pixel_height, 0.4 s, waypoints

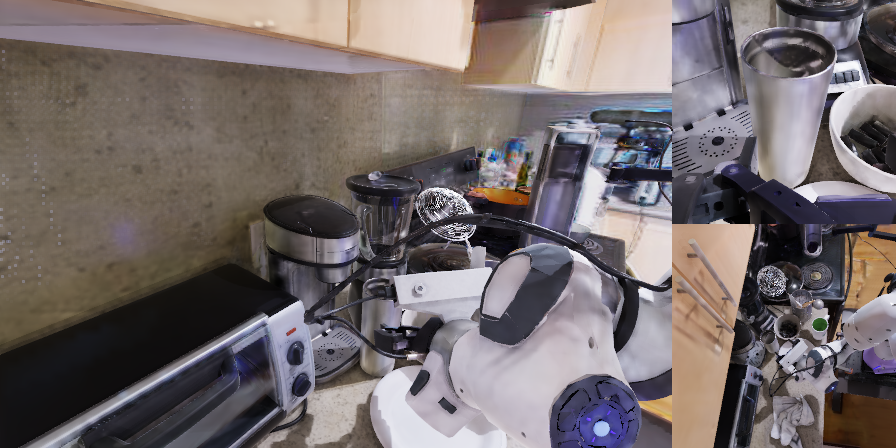R 130 365 465, -17 45 88, 98 1 18, 87. Camera 524, 0 36 93, 100 -1 0

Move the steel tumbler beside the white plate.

R385327112503480500500
